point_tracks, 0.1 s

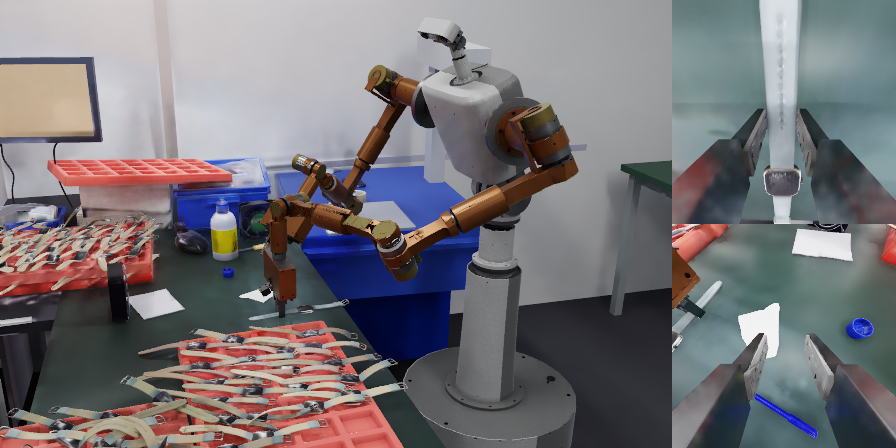R -193 83 2003, -51 84 -18, -67 -25 70, 27. L -146 227 1852, -1 94 34, -34 -32 88, 20. Camera 860, 0 -94 -34
0: (290.1, 217.6, 2.025)
1: (273.0, 255.6, 1.987)
2: (263.0, 250.9, 2.020)
10: (279.3, 268.5, 1.811)
11: (278.2, 307.4, 1.870)
12: (282.4, 314.0, 1.834)

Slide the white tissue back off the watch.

10: (285.4, 260.4, 1.814)
11: (284.5, 299.6, 1.872)
12: (288.5, 305.7, 1.838)
